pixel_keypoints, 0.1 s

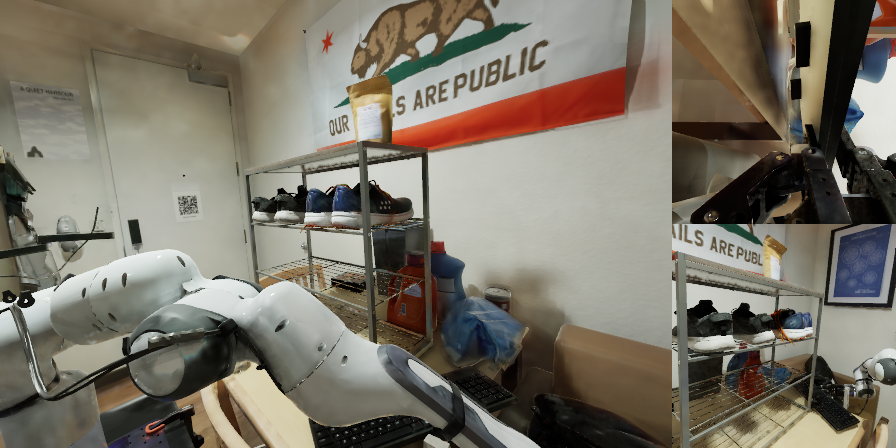R 286 401 575, 27 -7 96, -3 -100 -6, 18. Camera 527, -7 -99 -12

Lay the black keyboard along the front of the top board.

R649846474634772477634759477
